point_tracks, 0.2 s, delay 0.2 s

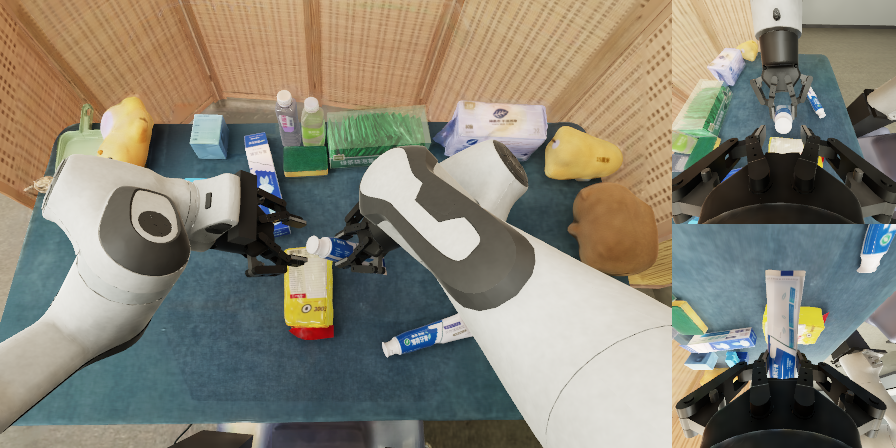R 13 47 681, -60 37 71, 11 92 -39, 38. L -64 28 617, 70 21 68, 6 93 -36, 55. Camera 831, 1 -35 -93
0: (389.7, 225.9, 0.596)
1: (341.6, 235.3, 0.693)
2: (345.2, 265.3, 0.670)
10: (232.1, 226.0, 0.535)
11: (297.7, 263.3, 0.603)
12: (296.5, 220.1, 0.630)

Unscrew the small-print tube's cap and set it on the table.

0: (389.7, 225.9, 0.597)
1: (342.8, 245.0, 0.685)
2: (344.1, 255.3, 0.678)
10: (238.9, 228.0, 0.543)
11: (302.9, 264.5, 0.611)
12: (301.4, 221.7, 0.638)
